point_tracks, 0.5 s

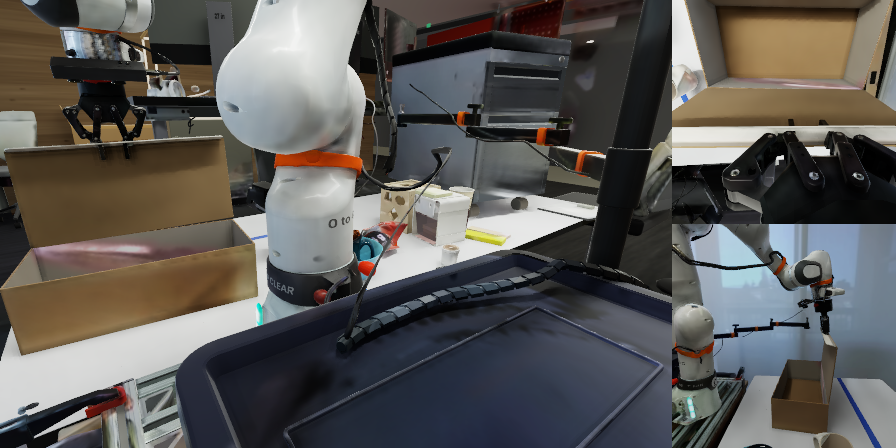R -453 -145 714, -6 91 41, -87 15 -46, 38. Camera 376, 0 -95 -31
0: (102.4, 90.8, 0.664)
1: (131.0, 152.6, 0.727)
2: (98.0, 154.1, 0.700)

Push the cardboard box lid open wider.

0: (101.5, 92.8, 0.674)
1: (130.2, 153.3, 0.738)
2: (97.9, 155.1, 0.712)
